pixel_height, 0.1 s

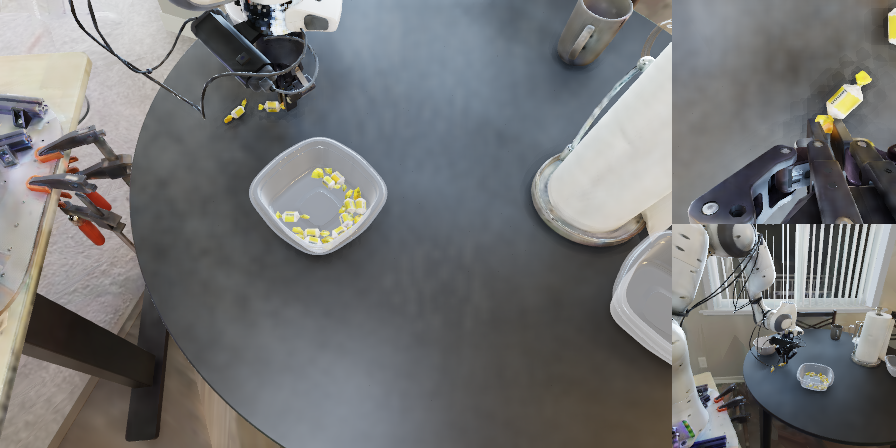R -79 560 526, 0 100 3, -64 -2 76, 11. Camera 587, 1 89 46, 100 -1 0

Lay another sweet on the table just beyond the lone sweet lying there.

R292104019497501500489
